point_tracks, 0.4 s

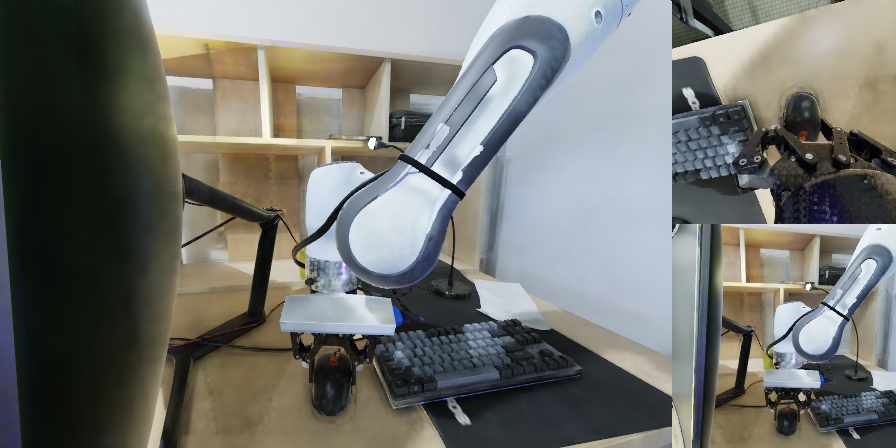R -5 258 386, -1 99 16, -100 -2 5, 65. Camera 338, 0 -99 -16
0: (333.3, 310.6, 0.367)
1: (358.0, 377.2, 0.384)
2: (308.0, 374.6, 0.388)

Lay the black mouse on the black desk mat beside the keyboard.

0: (334.7, 275.7, 0.356)
1: (348.2, 345.5, 0.374)
2: (320.8, 344.3, 0.376)
